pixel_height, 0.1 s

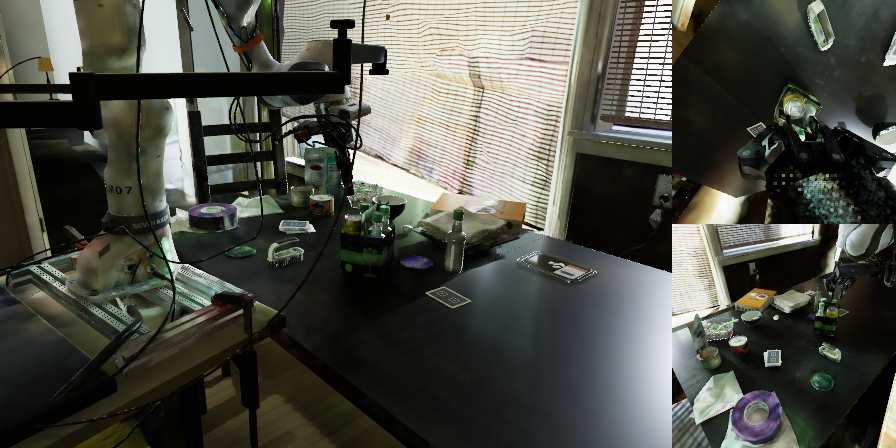R 34 324 1177, 19 98 0, -7 1 100, 37. Camera 545, 0 33 94, 100 -1 0

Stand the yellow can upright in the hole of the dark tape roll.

R349199194501499498541
